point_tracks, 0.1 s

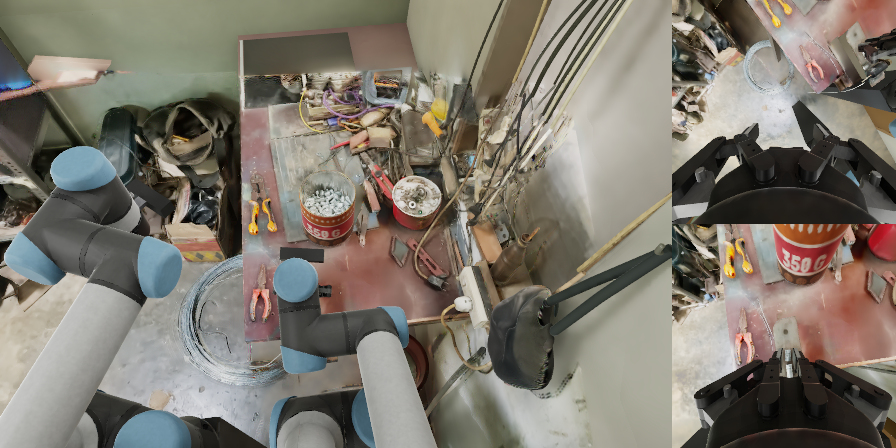R -75 161 1041, -2 23 97, 100 5 1, 17. L -368 78 881, 0 55 83, 83 47 -31, 85. Camera 1098, 0 -52 -86
0: (300.9, 287.8, 0.924)
1: (296.1, 292.2, 1.040)
2: (311.8, 292.9, 1.041)
10: (126.8, 230.5, 0.781)
11: (169.5, 276.5, 0.865)
12: (132.8, 250.2, 0.898)

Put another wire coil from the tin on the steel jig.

0: (301.0, 287.9, 0.924)
1: (294.7, 292.1, 1.040)
2: (313.3, 293.0, 1.041)
10: (126.8, 230.6, 0.781)
11: (169.5, 276.5, 0.865)
12: (132.8, 250.3, 0.898)
